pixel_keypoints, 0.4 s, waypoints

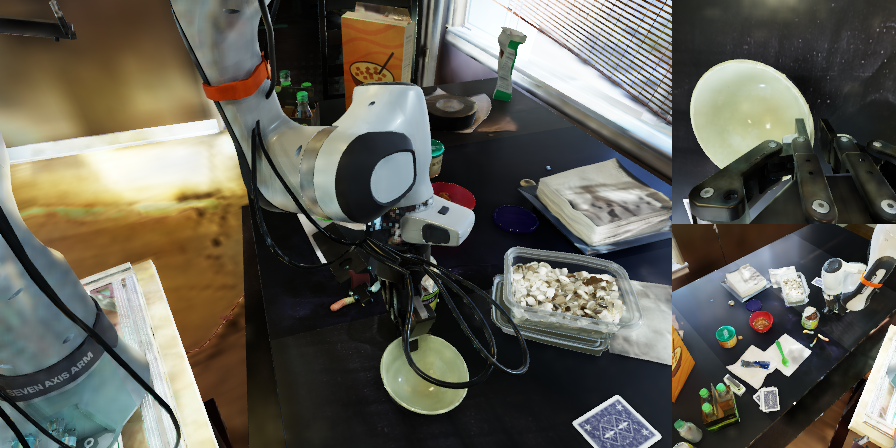R 100 162 573, 12 92 38, -26 -35 90, 16. Camera 553, -3 -77 -64

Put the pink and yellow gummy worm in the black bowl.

R564560498576686488562656508
